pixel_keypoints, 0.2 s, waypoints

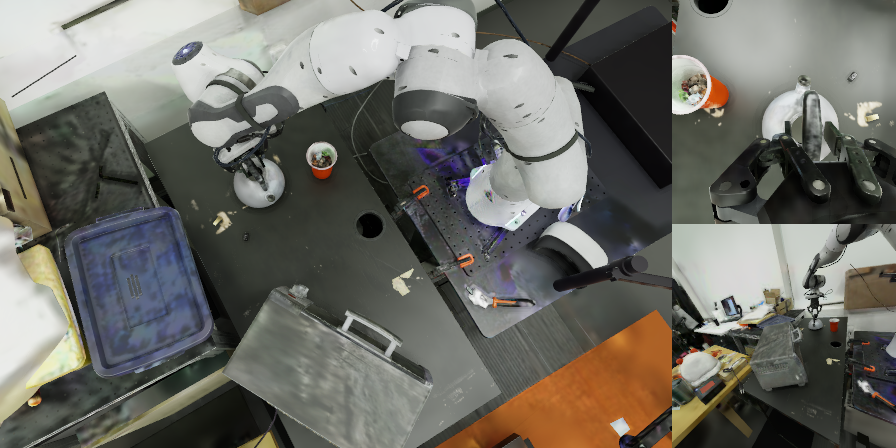R -206 -140 1135, 22 53 82, -82 56 -14, 43. Camera 1187, 0 -26 -97

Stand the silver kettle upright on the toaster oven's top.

R401371503430408505406431503
